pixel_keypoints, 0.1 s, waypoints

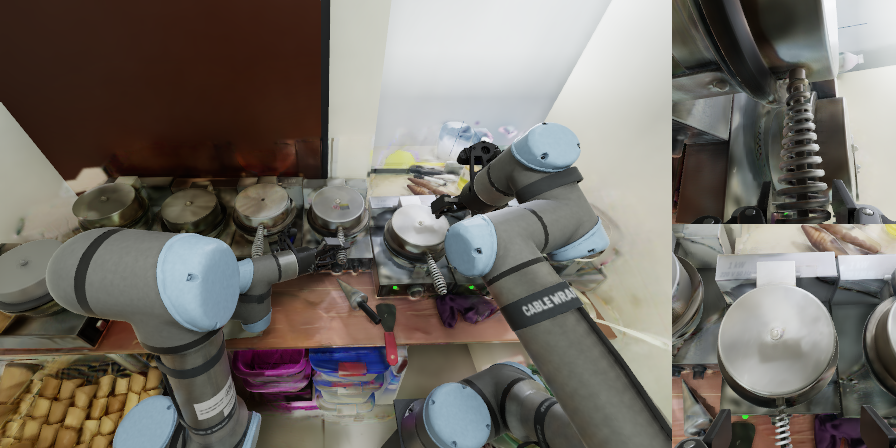R 290 -22 704, -4 28 96, 100 -1 5, 88. L 22 78 851, 82 -15 55, 32 -67 -67, 45. Camera 895, 2 -70 -71

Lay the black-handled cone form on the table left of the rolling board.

L471556492512527483502555502
